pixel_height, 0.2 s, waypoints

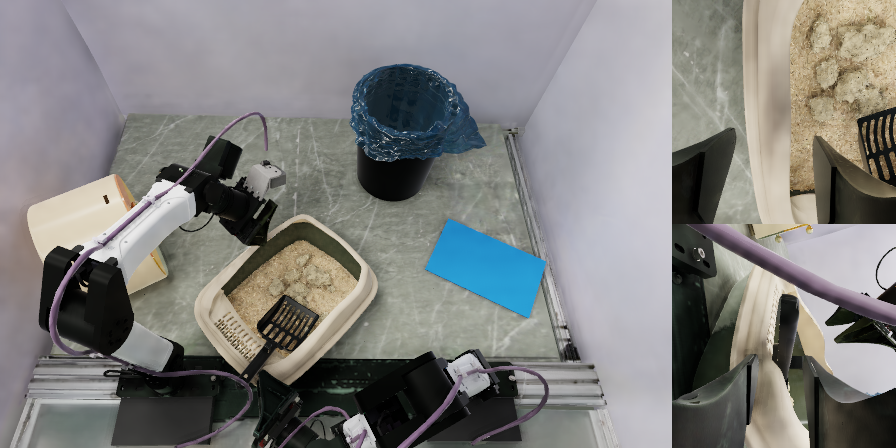R -112 864 159, -80 1 60, 17 -96 23, 35. L -145 819 460, 49 84 23, 66 -18 -73, 56. Camera 965, 3 86 51, 100 -3 0

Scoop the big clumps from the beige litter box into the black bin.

R258387105499499503499 L256232146500500500499
